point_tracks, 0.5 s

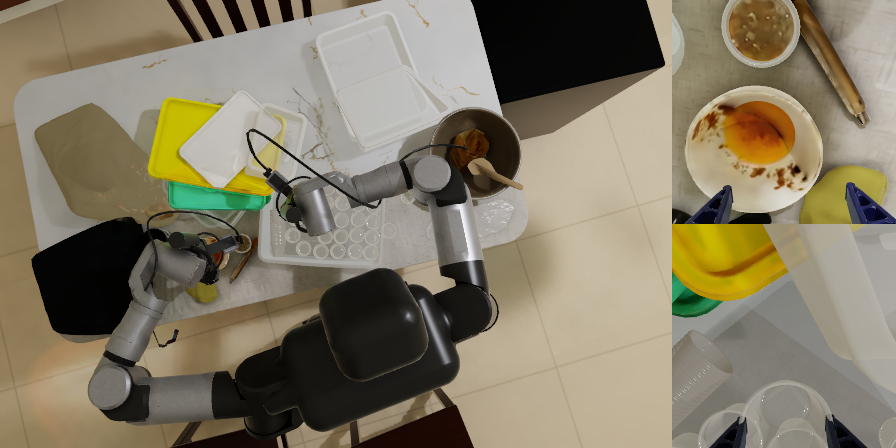R -113 -70 1318, -29 -14 95, 64 -77 8, 41. L -335 98 1282, 9 4 100, 45 89 -7, 59. Camera 1410, 0 -8 -100
0: (305.0, 203.1, 1.205)
1: (288.3, 207.3, 1.316)
2: (302.4, 190.6, 1.321)
10: (195.4, 262.0, 1.162)
11: (218.6, 273.3, 1.279)
12: (206.1, 247.1, 1.285)

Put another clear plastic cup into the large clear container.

0: (301.2, 205.0, 1.206)
1: (285.3, 207.1, 1.317)
2: (299.1, 191.5, 1.321)
10: (195.4, 262.0, 1.162)
11: (218.6, 273.3, 1.279)
12: (206.0, 246.9, 1.285)
